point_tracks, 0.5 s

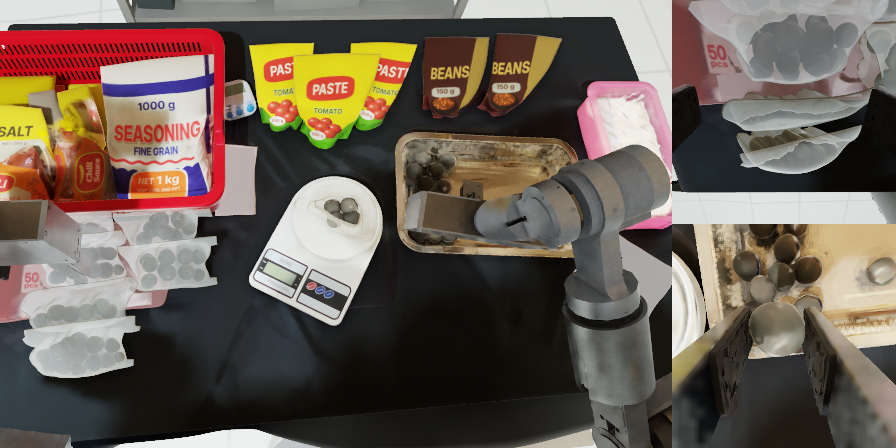R 168 1 734, -5 3 100, 99 15 4, 27. L -383 57 641, -7 33 94, 99 -5 10, 94. Camera 784, 8 -34 -94
0: (474.7, 222.0, 0.614)
1: (432.7, 222.5, 0.733)
2: (463.5, 227.3, 0.735)
10: (-10.8, 239.5, 0.529)
11: (88.7, 265.1, 0.647)
12: (-2.8, 269.7, 0.636)

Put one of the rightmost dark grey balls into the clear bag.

0: (368.1, 241.9, 0.598)
1: (347.0, 233.4, 0.717)
2: (376.5, 241.4, 0.718)
10: (-11.0, 239.8, 0.529)
11: (88.6, 265.2, 0.647)
12: (-2.9, 269.8, 0.636)
